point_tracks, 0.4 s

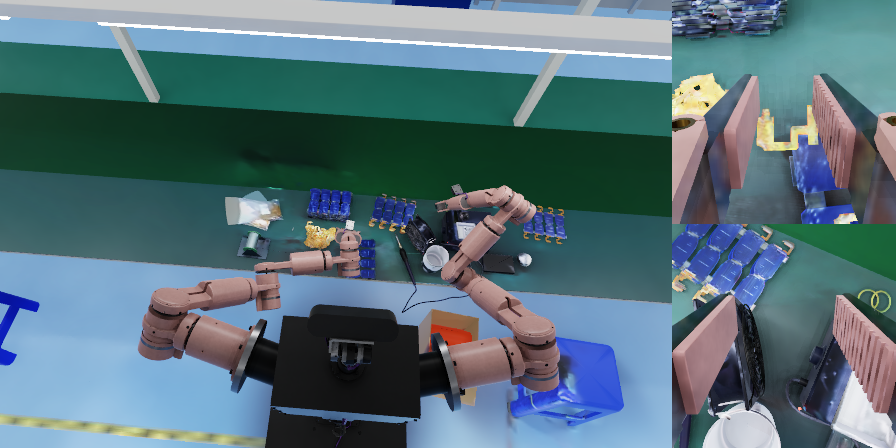R 375 -70 1331, -17 1 98, 94 -29 17, 48. L 44 31 1494, 1 -10 99, 98 18 0, 27. Camera 1362, 1 -49 -87
0: (461.9, 201.5, 1.212)
1: (435.9, 206.7, 1.325)
2: (453.4, 201.1, 1.336)
10: (347.9, 236.1, 1.375)
11: (353.4, 233.0, 1.494)
12: (341.5, 230.9, 1.494)

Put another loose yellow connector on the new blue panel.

0: (461.9, 201.5, 1.212)
1: (435.8, 206.7, 1.325)
2: (453.5, 201.1, 1.336)
10: (352.5, 242.9, 1.369)
11: (359.4, 239.9, 1.487)
12: (347.9, 237.2, 1.489)
